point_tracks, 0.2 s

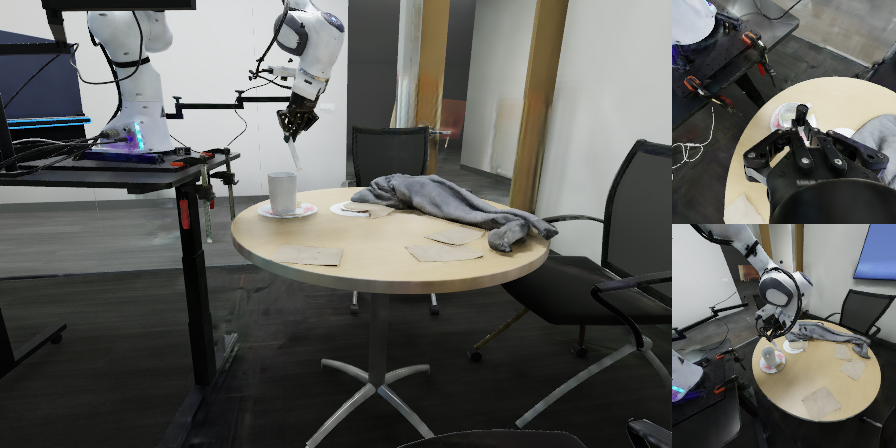R -135 -254 1143, -38 68 63, 77 -14 62, 18. Camera 332, 0 -96 -29
0: (303.3, 102.0, 1.067)
1: (284.5, 137.8, 1.131)
2: (295.4, 137.7, 1.155)

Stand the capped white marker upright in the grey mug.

0: (298.3, 106.0, 1.084)
1: (280.8, 137.1, 1.162)
2: (286.4, 136.8, 1.174)
